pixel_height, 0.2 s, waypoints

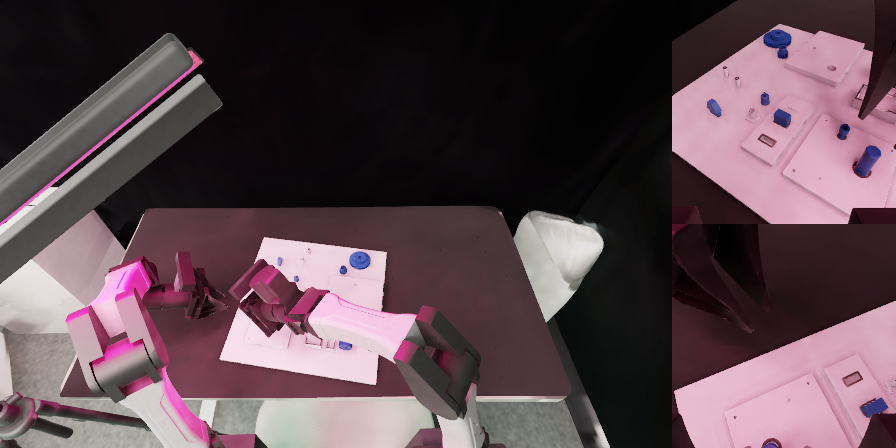R -170 789 378, -60 69 40, 55 -1 83, 38. L -296 806 428, 81 48 35, 40 0 -92, 28. Camera 882, -1 76 65, 100 1 0

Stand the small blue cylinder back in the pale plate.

R266324066497500497499 L221303075502500501500
